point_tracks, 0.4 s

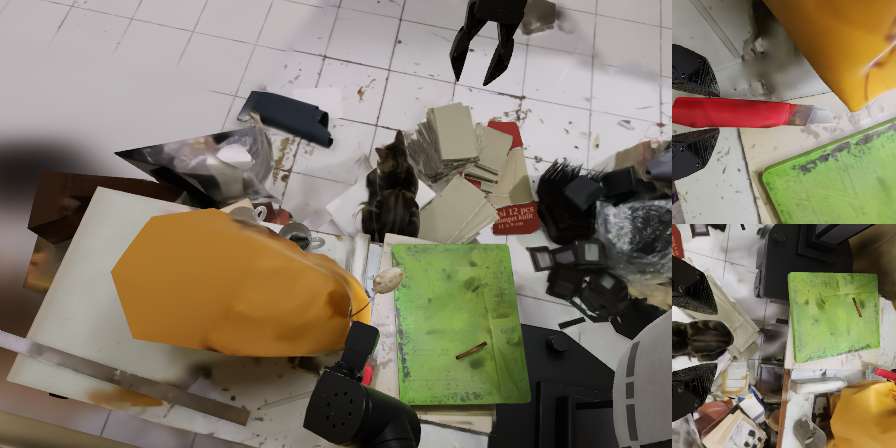R 261 -278 918, -15 76 63, -99 -15 -5, 49. L 33 348 914, 16 37 92, 91 30 -28, 32. Camera 1050, 0 -38 -92
0: (494.2, 14.0, 0.842)
1: (489.4, 81.9, 0.920)
2: (454.5, 76.1, 0.916)
10: (344.3, 404.8, 0.804)
11: (366.1, 411.6, 0.907)
12: (341.2, 400.7, 0.921)

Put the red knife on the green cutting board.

0: (494.2, 14.0, 0.842)
1: (489.6, 81.9, 0.920)
2: (454.3, 76.0, 0.916)
10: (371.6, 384.1, 0.812)
11: (382.0, 391.4, 0.918)
12: (372.6, 386.5, 0.924)
